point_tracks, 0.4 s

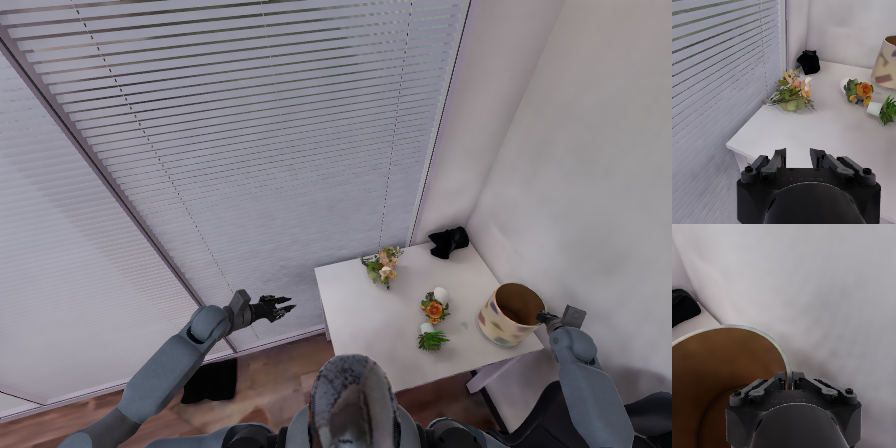R 757 321 1107, 36 -3 93, 88 33 -33, 9. L -154 273 1054, 64 1 77, 63 57 -53, 31. Camera 1240, -3 -67 -74
0: (553.9, 323.5, 0.995)
1: (539.5, 310.6, 1.112)
2: (548.4, 314.1, 1.102)
10: (263.0, 310.0, 0.961)
11: (295.6, 308.1, 1.041)
12: (287.5, 297.8, 1.067)

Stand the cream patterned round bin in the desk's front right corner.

0: (553.1, 325.4, 1.003)
1: (540.2, 313.0, 1.118)
2: (546.3, 315.3, 1.112)
10: (263.0, 310.0, 0.962)
11: (295.6, 308.1, 1.040)
12: (287.5, 297.7, 1.067)
